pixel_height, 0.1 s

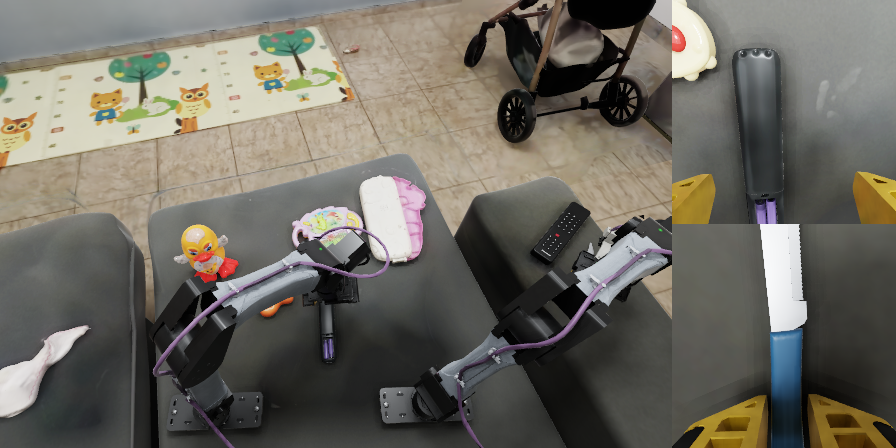R 548 761 330, 12 99 12, 82 -2 -57, 17. L 0 840 339, 8 98 15, 99 -9 5, 71. Camera 935, 1 84 54, 100 -1 0

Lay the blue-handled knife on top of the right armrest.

R581285182504499498483 L326303069497498512499
